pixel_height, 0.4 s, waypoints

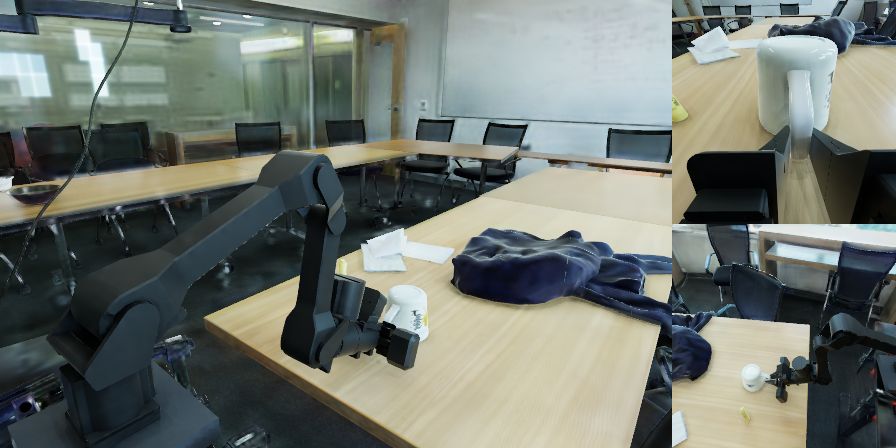R 98 441 712, 59 36 72, 78 0 -63, 12. Camera 472, 0 30 95, 100 0 0

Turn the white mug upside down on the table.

R387334027499500500496
